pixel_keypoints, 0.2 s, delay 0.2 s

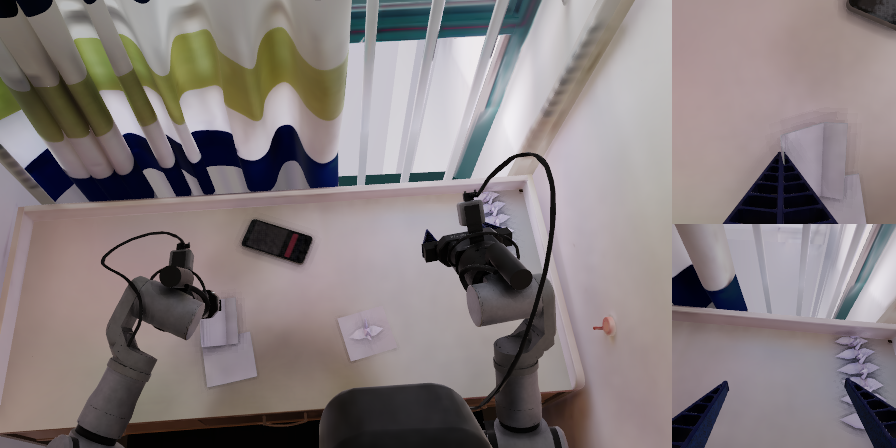R 235 7 1153, -16 -45 88, 98 -19 8, 103. L -288 173 1216, -1 9 100, 100 -7 2, 1. Camera 1228, -1 -45 -89

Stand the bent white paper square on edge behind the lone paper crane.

L348629487366601487359601488
